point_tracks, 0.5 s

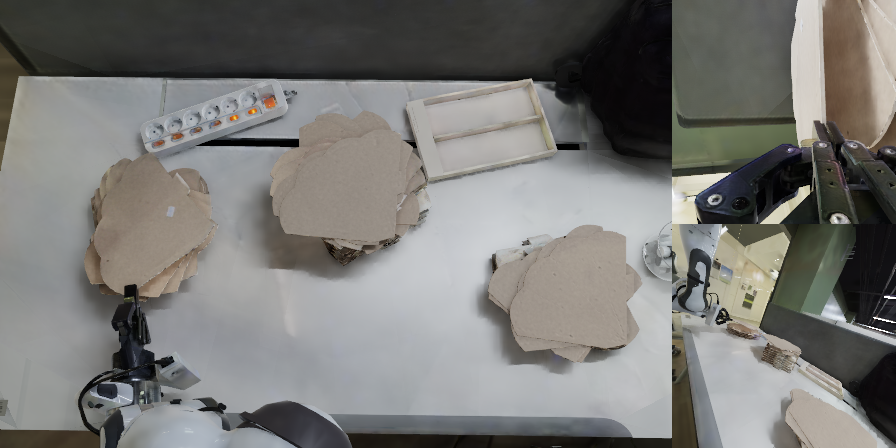R -367 123 1085, -17 -88 45, 3 45 89, 5. Camera 1193, 0 -30 -95
0: (132.9, 358.1, 1.031)
1: (129.2, 290.2, 1.074)
2: (133.8, 295.0, 1.096)

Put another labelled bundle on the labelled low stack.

0: (133.4, 358.9, 1.044)
1: (129.4, 292.1, 1.087)
2: (133.4, 296.2, 1.107)
